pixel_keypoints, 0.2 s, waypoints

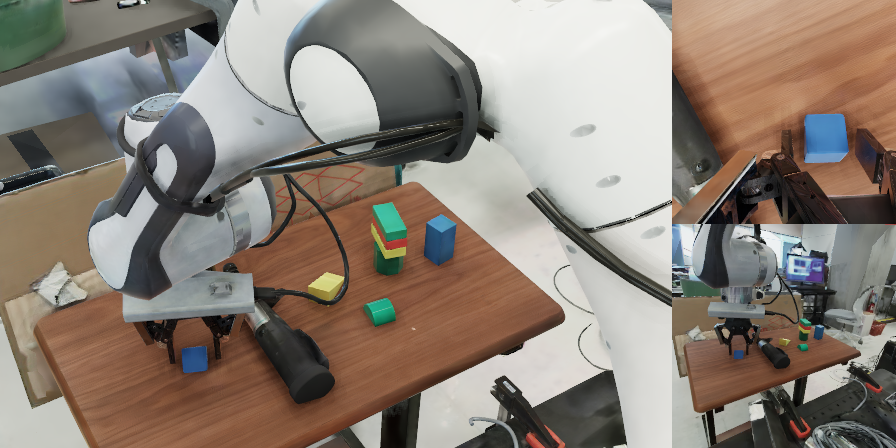R -170 153 1125, 0 79 62, -99 8 -11, 46. Camera 839, 0 -78 -62

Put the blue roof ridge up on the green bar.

R349578500367688498351691503
